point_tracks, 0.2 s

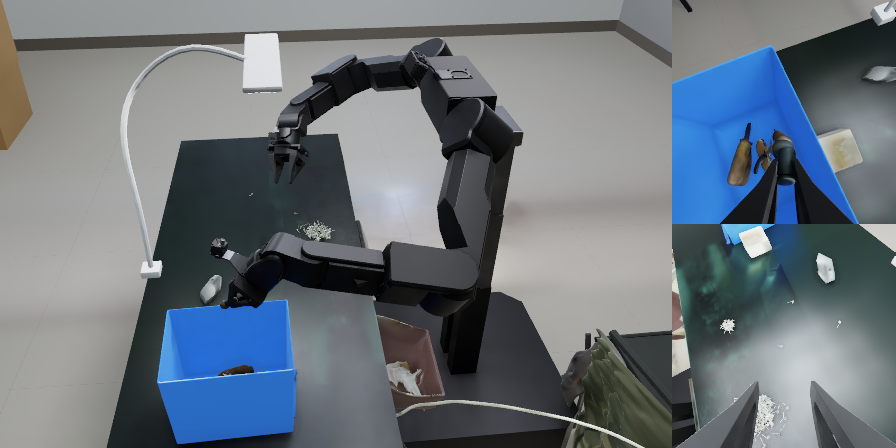R -143 -123 1726, -13 97 -22, -93 -4 36, 41. L -200 151 1237, -58 56 58, 26 -55 79, 12. Camera 1056, 0 -83 -56
0: (290.0, 138.2, 1.753)
1: (293.8, 179.3, 1.715)
2: (274.0, 179.0, 1.737)
10: (265.9, 268.7, 1.167)
11: (237.4, 295.3, 1.250)
12: (231.0, 305.9, 1.224)

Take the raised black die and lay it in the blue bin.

0: (291.3, 138.2, 1.754)
1: (295.4, 179.9, 1.722)
2: (275.6, 179.5, 1.745)
10: (257.2, 279.6, 1.151)
11: (227.4, 310.3, 1.225)
12: (223.9, 317.2, 1.209)
